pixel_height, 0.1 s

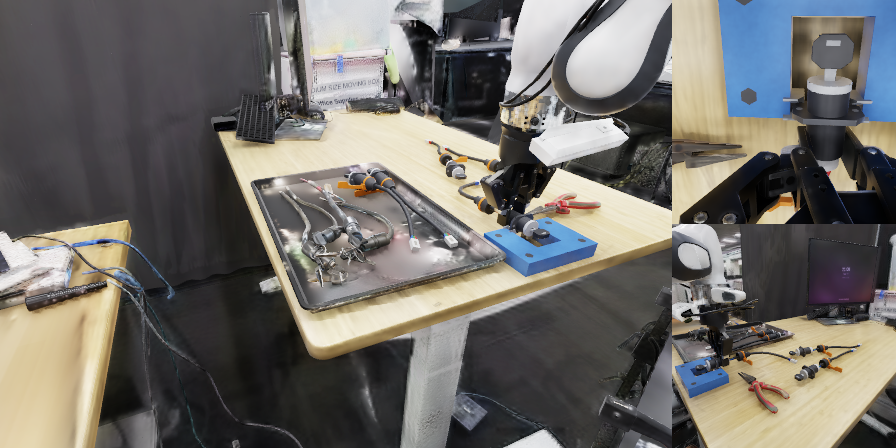R 297 312 580, 5 100 7, -93 7 -36, 27. Camera 346, -1 48 88, 100 3 0

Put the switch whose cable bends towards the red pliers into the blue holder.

R509222023499500500473
